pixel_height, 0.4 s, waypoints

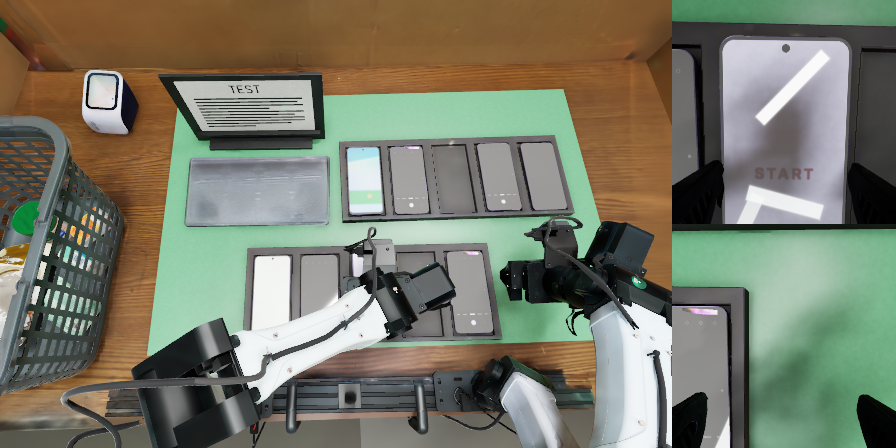R 359 697 144, -1 94 33, 100 0 3, 89. L 72 724 121, -1 94 33, 100 0 2, 75. Camera 791, 0 94 33, 100 0 0

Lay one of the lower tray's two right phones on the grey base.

R529274094500500500501 L307233085500500500489
